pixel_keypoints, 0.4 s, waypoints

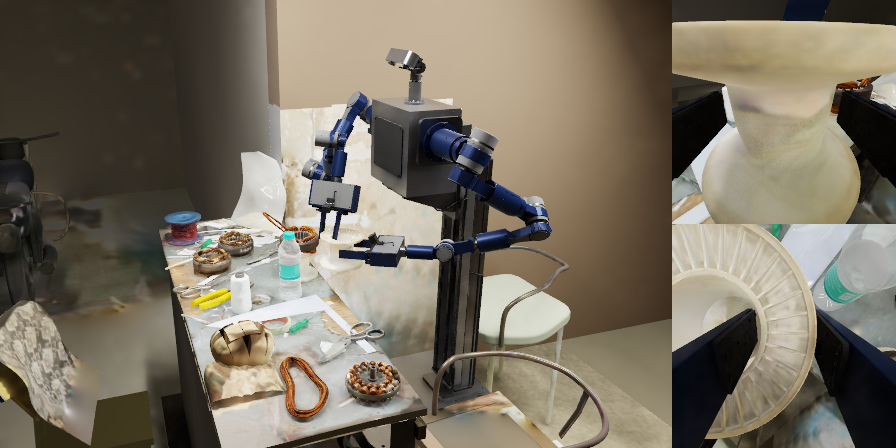R -25 38 1916, -15 99 0, -91 -14 40, 39. L 35 77 1902, -96 -4 26, 26 -33 91, 86. Camera 897, 0 -94 -34

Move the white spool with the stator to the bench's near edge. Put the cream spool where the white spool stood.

R498462500495519504489517496 L544538502509532489505541514
